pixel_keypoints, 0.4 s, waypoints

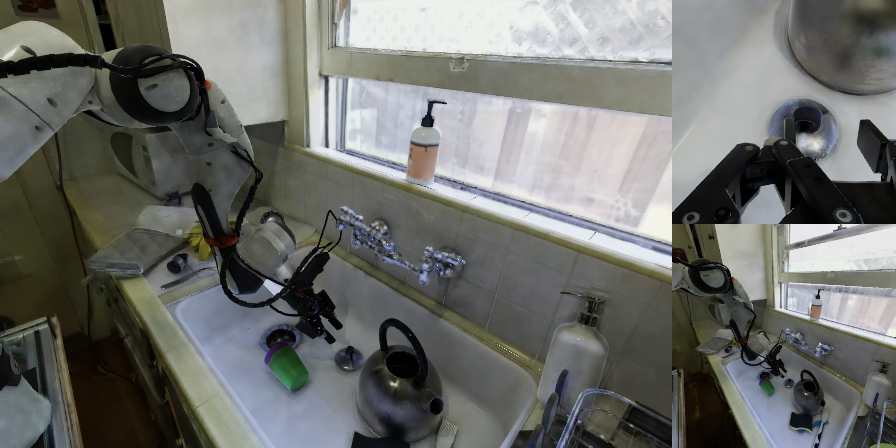R -4 275 866, 67 74 8, -34 40 -85, 50. Camera 559, 2 -89 -46

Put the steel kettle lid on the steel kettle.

R467616511502650518493682513
